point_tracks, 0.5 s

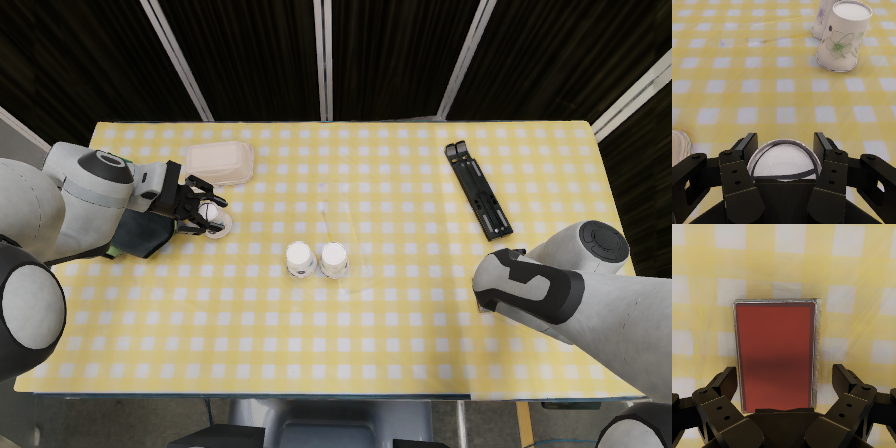R 381 150 828, 1 39 92, 8 92 -39, 85. L -273 -21 873, 72 28 64, -3 93 -38, 51. Camera 867, -1 -37 -93
0: (534.0, 277.9, 0.718)
1: (502.4, 268.7, 0.849)
2: (514.4, 315.7, 0.808)
10: (167.4, 198.1, 0.796)
11: (216.8, 229.0, 0.860)
12: (221.3, 201.2, 0.886)

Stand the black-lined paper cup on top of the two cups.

0: (533.4, 275.3, 0.729)
1: (502.2, 266.1, 0.860)
2: (513.4, 312.4, 0.820)
10: (162.3, 188.3, 0.739)
11: (215.5, 222.1, 0.802)
12: (220.3, 192.7, 0.829)
